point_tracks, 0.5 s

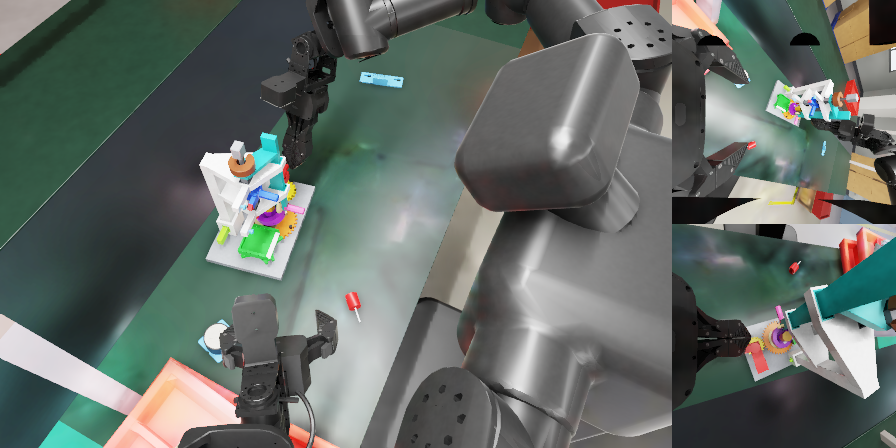R -86 -133 987, -17 75 64, -83 -46 33, 0. L -86 146 727, -8 -23 97, 99 -10 6, 108. Camera 886, 0 -52 -85
0: (302.3, 110.1, 0.910)
1: (299.3, 163.3, 0.984)
2: (291.8, 159.4, 0.990)
10: (278.2, 356.0, 0.611)
11: (321.8, 312.8, 0.731)
12: (240.0, 322.3, 0.723)

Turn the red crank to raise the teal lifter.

0: (297.6, 100.6, 0.920)
1: (293.7, 153.3, 0.995)
2: (286.4, 149.2, 1.001)
10: (278.3, 356.1, 0.611)
11: (321.8, 312.8, 0.731)
12: (240.1, 322.3, 0.723)
